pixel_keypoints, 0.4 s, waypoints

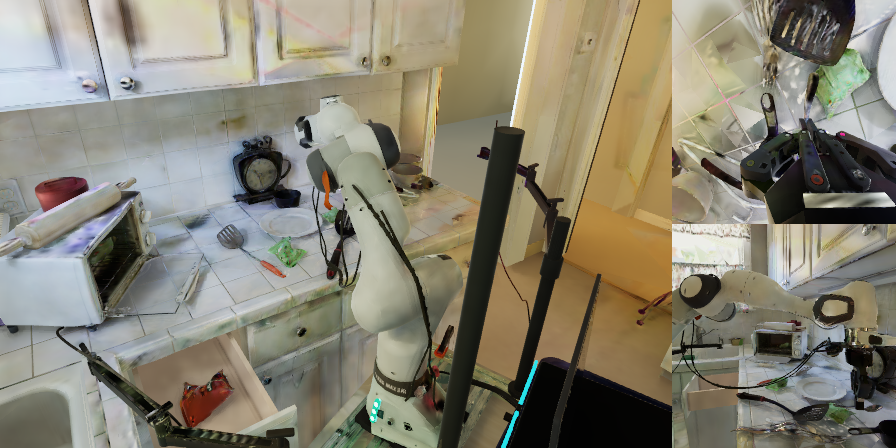R 33 -109 1579, 15 86 48, -98 19 -4, 6. Camera 721, 0 -88 -47

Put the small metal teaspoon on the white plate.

R463418445473467447468468447
